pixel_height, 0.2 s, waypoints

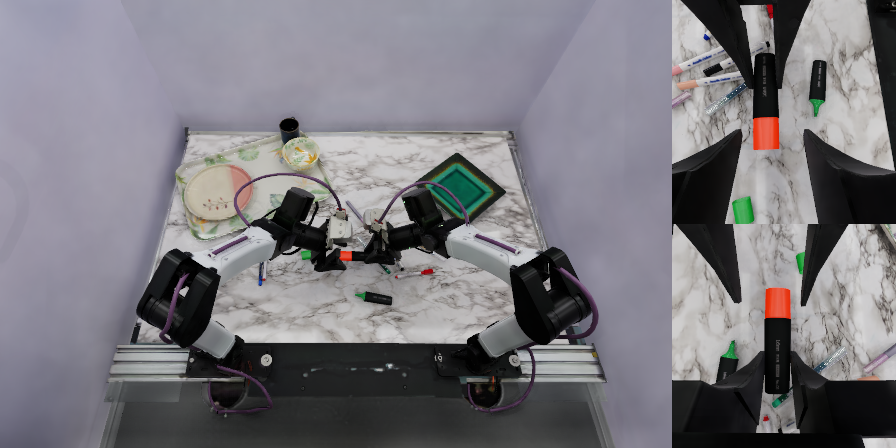R 91 863 406, -86 51 -1, 0 2 100, 26. L 28 851 400, 88 48 -3, -3 -1 -100, 61. Camera 966, 1 87 50, 100 -1 0

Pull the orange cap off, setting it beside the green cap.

R368254104500501499474 L346253107500497503501
